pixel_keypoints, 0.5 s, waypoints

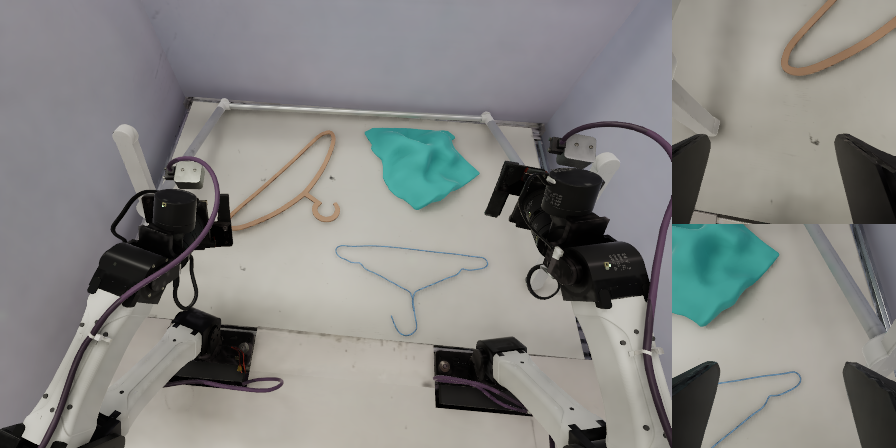R 345 -46 648, 26 -52 81, 96 22 -16, 86. L -274 0 717, -12 -41 90, 99 -2 12, 86. Camera 856, 2 -46 -89

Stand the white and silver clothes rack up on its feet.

R683420627665419634720409581 L369433552382439561333419509
